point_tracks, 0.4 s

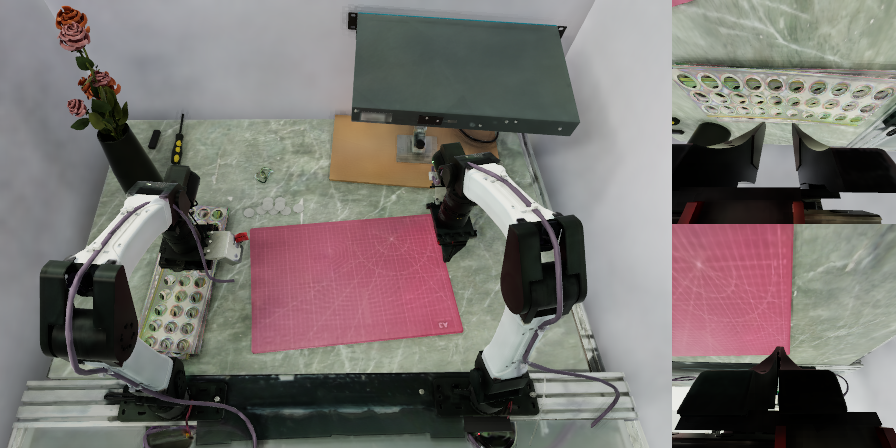R 240 64 986, -1 53 85, 100 -8 6, 0. L -328 75 969, 1 48 88, -4 88 -48, 41. Camera 949, 1 -52 -85
0: (459.8, 224.4, 0.884)
1: (442.2, 254.0, 0.985)
2: (451.2, 253.2, 0.986)
10: (162.8, 233.2, 0.863)
11: (178.9, 272.3, 0.954)
12: (184.8, 246.1, 0.983)

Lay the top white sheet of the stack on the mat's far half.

0: (459.7, 224.5, 0.884)
1: (442.1, 254.1, 0.985)
2: (451.1, 253.3, 0.986)
10: (167.3, 240.2, 0.876)
11: (180.9, 278.0, 0.966)
12: (186.6, 258.4, 0.991)
